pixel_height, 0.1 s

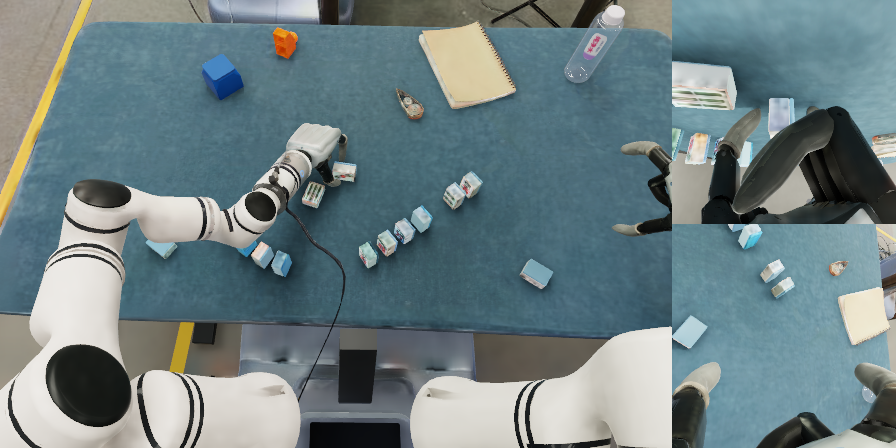R 409 636 319, -43 77 46, 5 -49 87, 100, tips 3 71 143, -1 162 136, -16 84 83, -30 82 71, -46 85 63. L -17 840 479, 63 77 -12, 19 0 98, 44, tips 20 87 128, 37 127 143, 35 81 84, 45 81 68, 59 83 57. Camera 856, -2 92 39, 100 3 0

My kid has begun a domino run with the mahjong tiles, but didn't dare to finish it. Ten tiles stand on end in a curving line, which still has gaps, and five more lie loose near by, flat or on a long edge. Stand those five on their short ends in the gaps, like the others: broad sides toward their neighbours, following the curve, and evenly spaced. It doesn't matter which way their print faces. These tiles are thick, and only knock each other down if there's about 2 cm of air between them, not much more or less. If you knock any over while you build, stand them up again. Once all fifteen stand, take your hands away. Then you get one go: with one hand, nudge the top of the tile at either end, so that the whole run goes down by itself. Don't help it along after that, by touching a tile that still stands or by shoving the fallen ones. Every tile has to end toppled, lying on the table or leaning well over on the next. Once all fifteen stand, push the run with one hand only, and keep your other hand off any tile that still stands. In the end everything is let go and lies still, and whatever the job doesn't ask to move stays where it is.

L338171014500500500461t497506491i501488497
